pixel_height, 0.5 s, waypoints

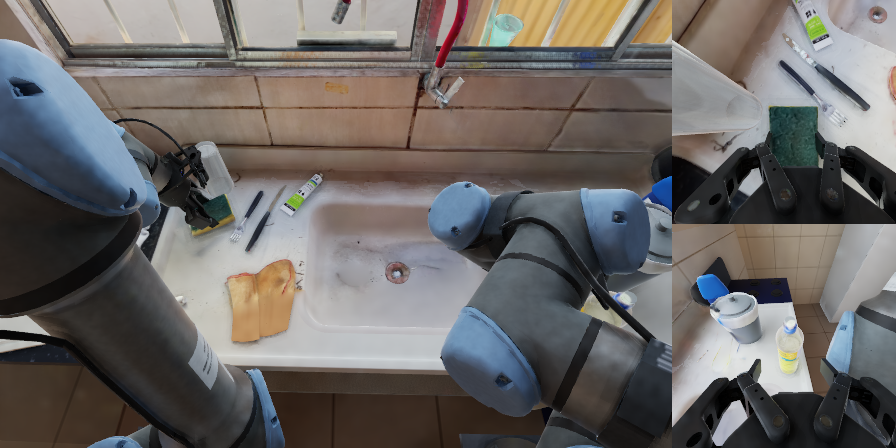R 371 544 207, 76 64 -8, -10 -1 -99, 88. L -299 725 488, 31 94 15, 45 0 -89, 63. Camera 846, 0 85 53, 100 0 0

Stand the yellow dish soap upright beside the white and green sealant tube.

R592314252500500500499 L223208177500499500460
